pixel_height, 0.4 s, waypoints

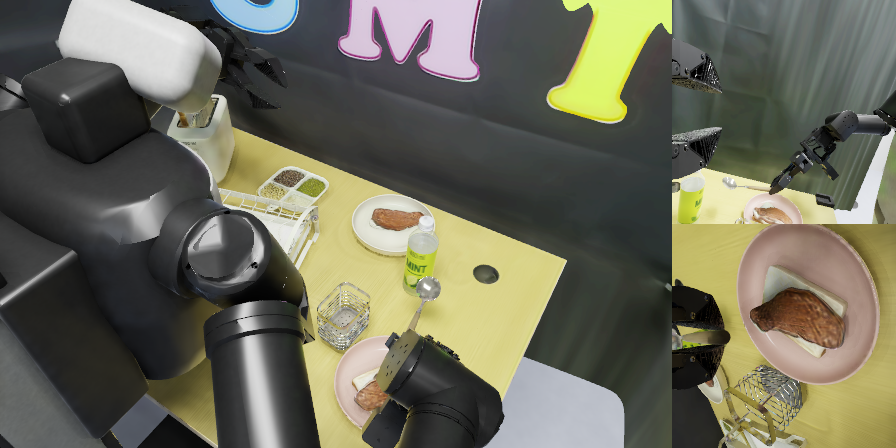R 118 800 512, -2 74 67, -82 -39 41, 14. L -101 447 787, 73 24 -64, -35 94 -5, 36. Camera 924, 0 69 72, 100 0 0

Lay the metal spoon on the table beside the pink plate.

R436400105487515482486 L279095476500500500501
